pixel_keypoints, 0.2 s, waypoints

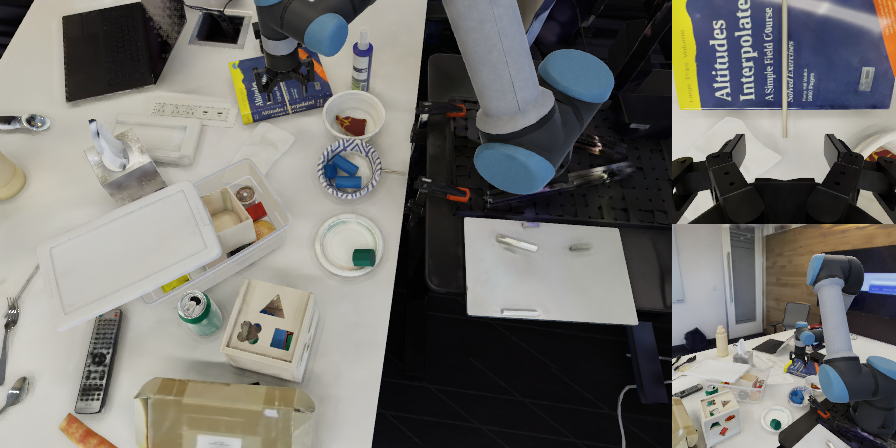R -118 -314 1128, 1 45 89, 96 -26 12, 70. Camera 964, 0 -45 -89

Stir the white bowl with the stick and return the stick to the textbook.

R445236477430303478472289480
